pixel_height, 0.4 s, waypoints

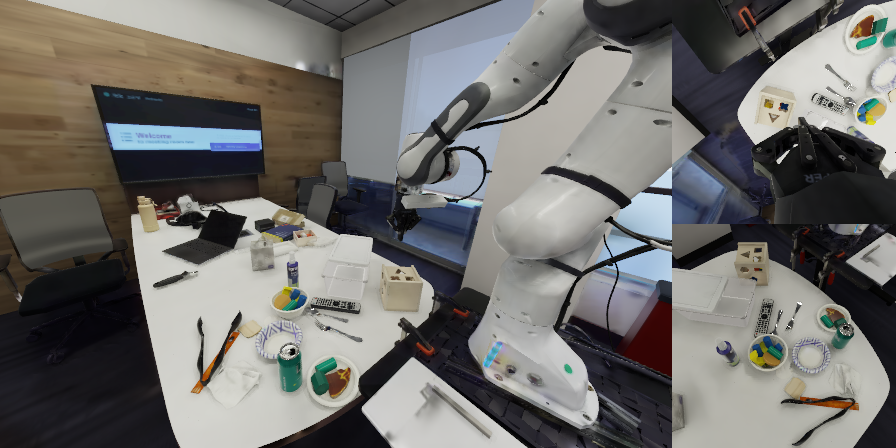R 238 313 754, -1 100 7, -97 1 -23, 0. Camera 650, 1 34 94, 100 -2 0

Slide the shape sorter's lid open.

R411258221491529500501
